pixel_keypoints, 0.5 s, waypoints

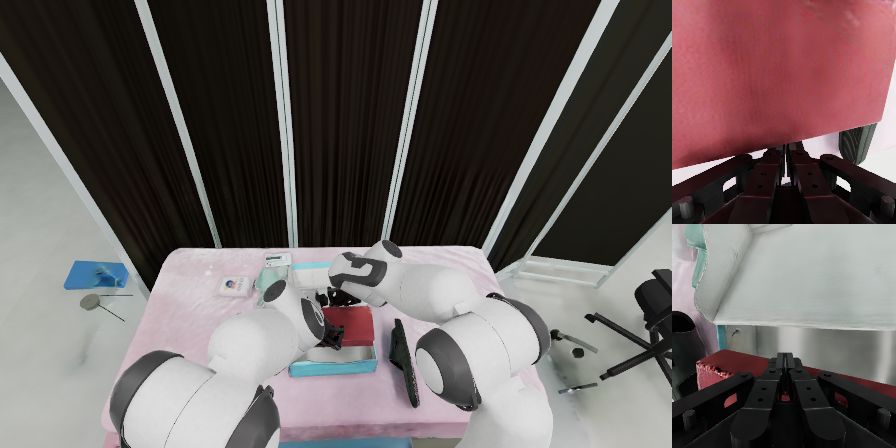R -6 268 1144, -49 62 62, 87 31 38, 2. L 0 366 1049, 46 63 63, 89 -35 -29, 2. Camera 1165, 2 -70 -71

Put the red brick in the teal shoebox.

R514596505494624504497625501 L478653508499675512495677509
